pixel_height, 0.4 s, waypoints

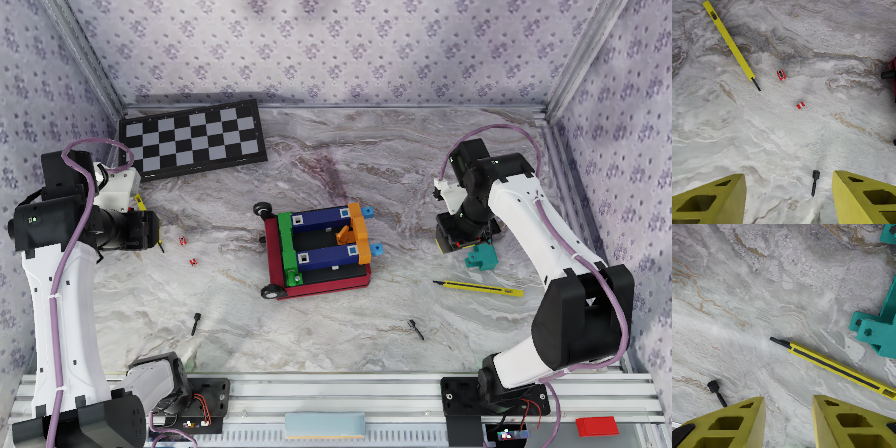R 231 815 429, -8 100 3, 95 6 30, 23. L -343 698 395, -1 88 47, 100 0 2, 41. Camera 953, 0 86 50, 100 0 0

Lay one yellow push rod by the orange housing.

R476262110513436524501 L135231256499499500501
